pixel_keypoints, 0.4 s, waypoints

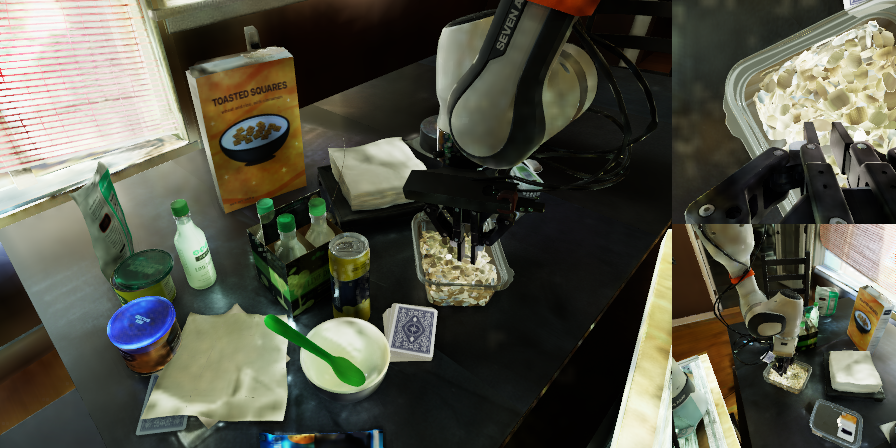R 207 47 694, 14 83 54, -86 -17 48, 16. Camera 533, -5 -80 -60

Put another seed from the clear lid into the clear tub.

R633445496639548501625544490
